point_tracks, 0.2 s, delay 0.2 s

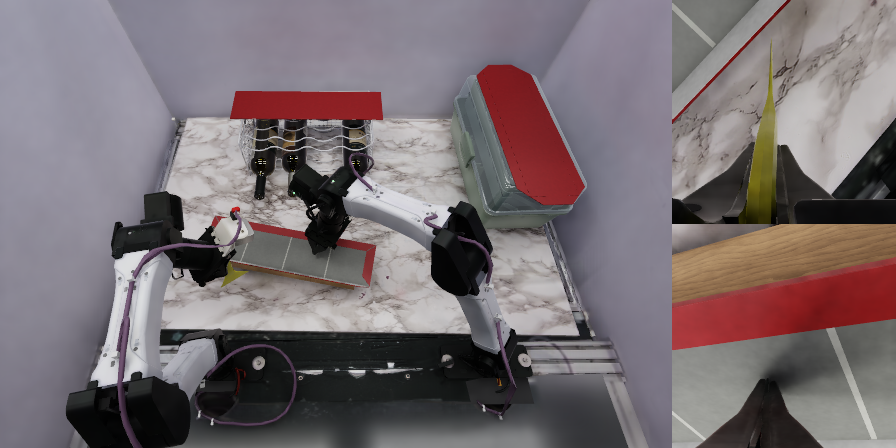R -45 60 849, -13 41 90, 84 53 -12, 0. L -249 99 761, 44 17 88, 55 73 -41, 7. Camera 852, 0 -49 -87
0: (322.4, 228.8, 0.741)
1: (314.3, 246.1, 0.850)
2: (321.1, 250.5, 0.848)
10: (177.7, 265.4, 0.655)
11: (226.1, 273.6, 0.755)
12: (221.0, 264.0, 0.766)

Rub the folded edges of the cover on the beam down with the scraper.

0: (324.1, 232.5, 0.748)
1: (318.3, 250.6, 0.857)
2: (325.1, 254.7, 0.854)
10: (179.9, 250.4, 0.652)
11: (227.0, 260.0, 0.754)
12: (223.2, 253.0, 0.762)
